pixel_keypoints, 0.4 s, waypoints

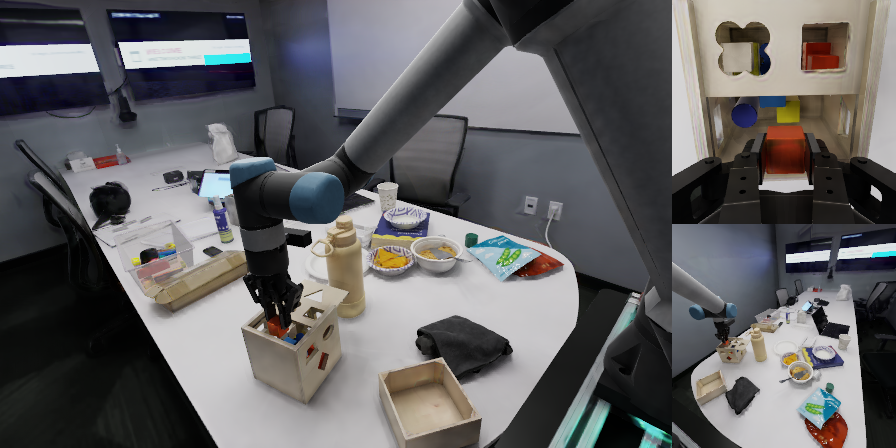R -112 180 653, 9 94 33, 84 10 -53, 27. Camera 589, -9 -90 -42

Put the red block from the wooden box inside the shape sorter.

R436580516439657511453664520
